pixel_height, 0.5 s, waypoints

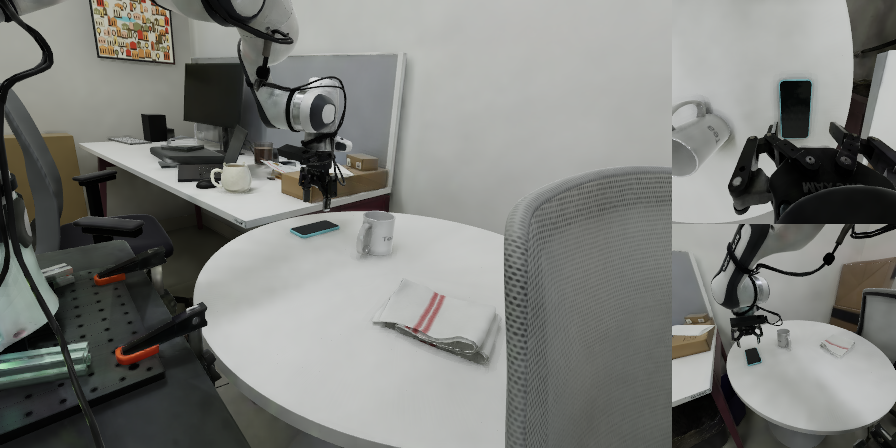R -41 317 1014, -3 100 0, -65 -2 76, 88. Camera 388, 2 34 94, 100 -5 0

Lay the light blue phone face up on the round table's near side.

R316229005500497497500
